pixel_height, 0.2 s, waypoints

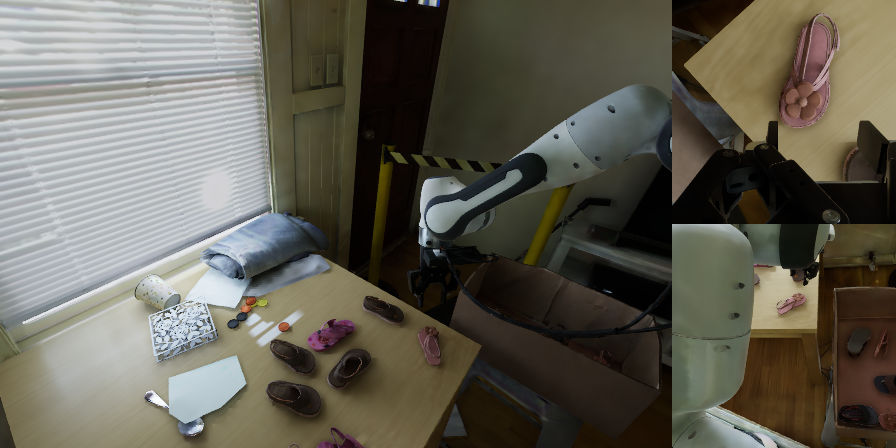R 283 642 653, 4 95 -31, -99 0 -14, 62. Camera 754, 2 52 85, 100 -3 0

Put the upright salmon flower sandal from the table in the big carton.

R433304110500500500499
